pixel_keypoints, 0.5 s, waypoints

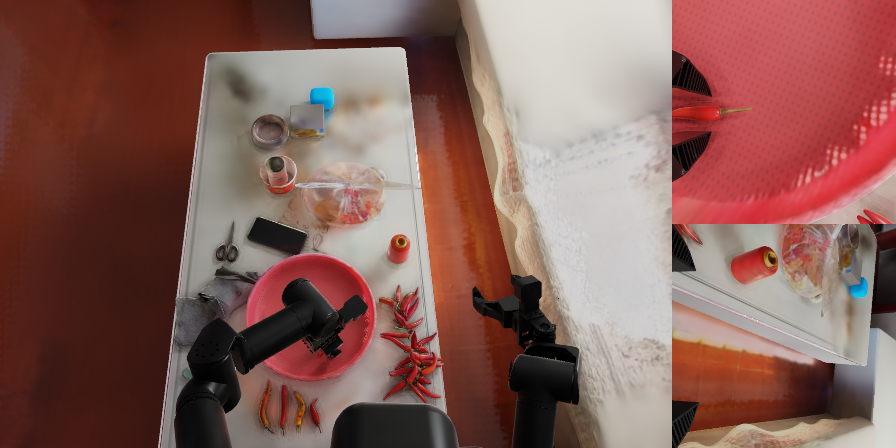R 385 142 1287, -25 -47 85, 96 -27 13, 94. L -26 338 1409, 1 43 90, 63 70 -34, 29. Camera 1440, -1 -43 -90

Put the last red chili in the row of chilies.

L489669502493690505488680499
